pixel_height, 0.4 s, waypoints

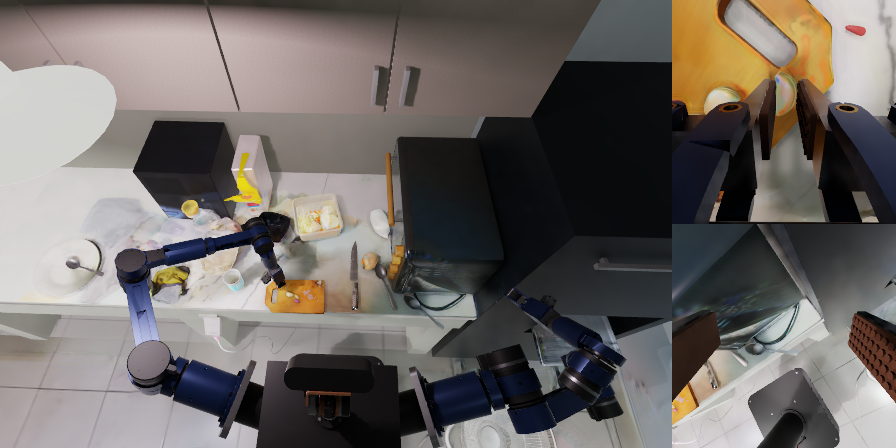R 496 942 316, 3 83 56, 77 34 -54, 75. L -236 1292 512, -1 100 2, -61 -2 79, 14. Camera 1343, -1 86 52, 100 1 0

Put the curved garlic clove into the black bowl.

L274258120514462501486
